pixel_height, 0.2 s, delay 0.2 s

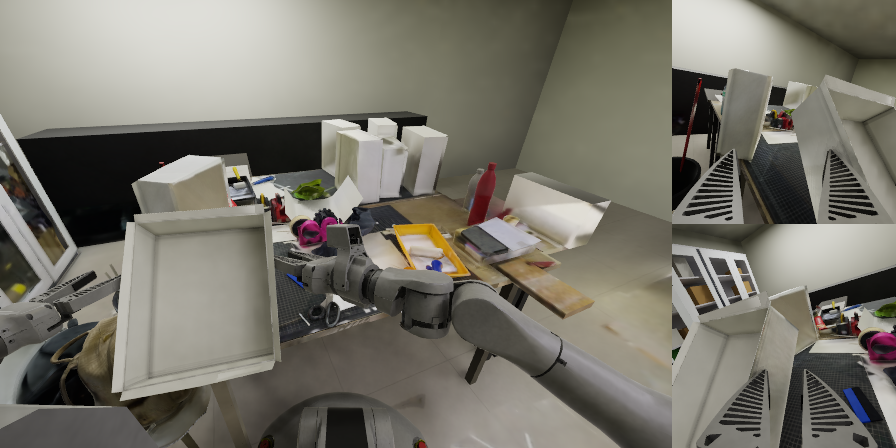R -118 373 493, -75 24 62, 66 32 68, 44. L -466 376 433, 27 16 95, 95 -21 -23, 112. Base. Camera 590, 0 50 87, 100 0 0

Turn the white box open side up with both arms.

R282258214486499498501 L112275212490499497502 B500500500
